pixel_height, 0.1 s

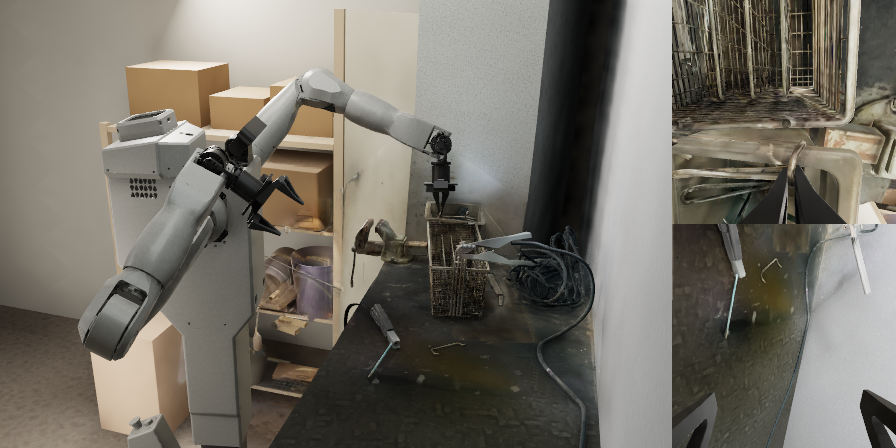R -111 516 1464, 80 60 -7, 60 -80 -1, 89. L 330 689 2009, 0 98 -21, -99 3 14, 5. Base. Head 0 42. Camera 868, 0 34 94, 100 0 0

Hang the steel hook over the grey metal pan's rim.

R288217352500500500499 L441212177500500499495
